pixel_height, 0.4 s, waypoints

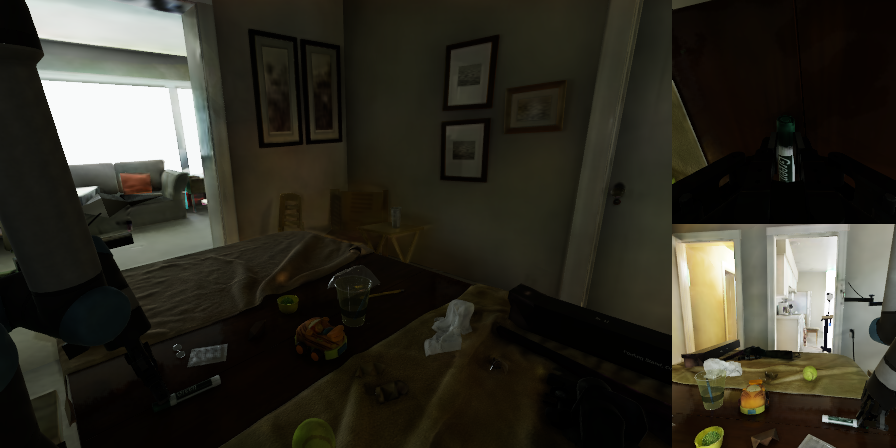R -330 444 496, 42 90 -15, -53 37 76, 14. Camera 477, 0 26 96, 100 2 0

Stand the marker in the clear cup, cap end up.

R158384047499501500486
